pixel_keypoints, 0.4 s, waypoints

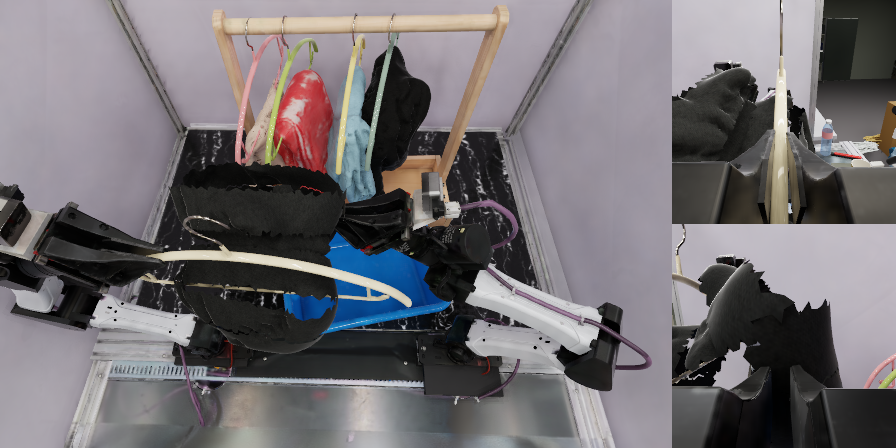R -7 -17 545, -79 -40 -46, 10 -83 55, 10. L -226 38 450, 88 -14 -46, -12 86 -49, 11. Camera 972, -1 -50 -87

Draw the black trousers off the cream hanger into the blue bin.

R564519486509463497511449489 L267564513320573521328551508
